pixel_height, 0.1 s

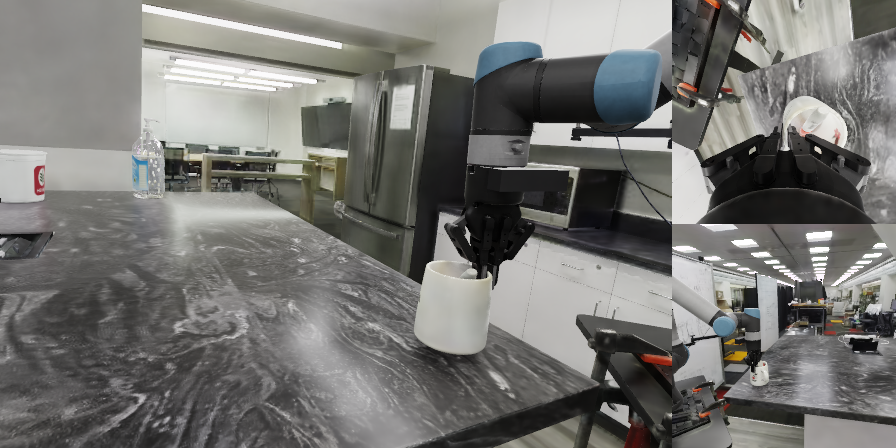R 225 172 550, 6 100 1, -97 6 -22, 7. Camera 283, 2 20 98, 100 -8 0

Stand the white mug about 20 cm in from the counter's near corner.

R485278109500499500493
